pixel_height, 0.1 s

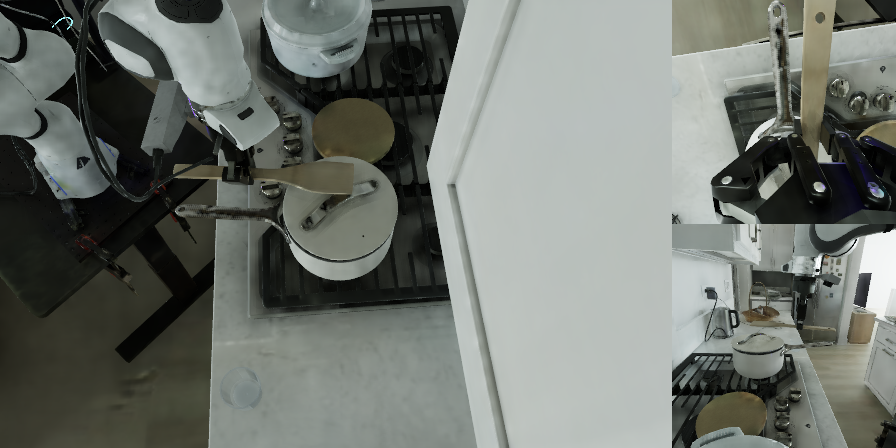R -154 738 478, 1 100 0, 7 0 100, 23. Camera 983, -1 89 46, 100 1 0

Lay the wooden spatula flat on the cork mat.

R281139245501495502478
